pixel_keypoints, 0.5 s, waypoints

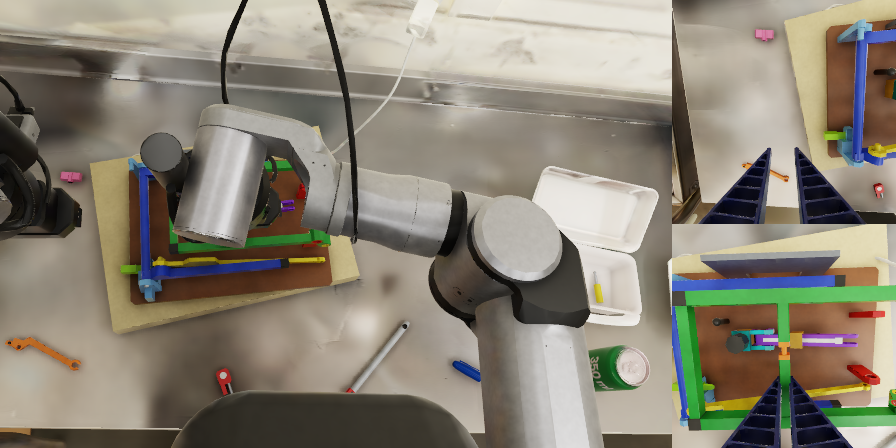R -142 -6 777, -16 7 98, 98 -7 17, 10. L -372 7 709, -15 15 98, 99 -1 16, 25. Camera 878, 14 -32 -94

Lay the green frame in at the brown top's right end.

R399484509394498509408495506 L177485500236508500196508499
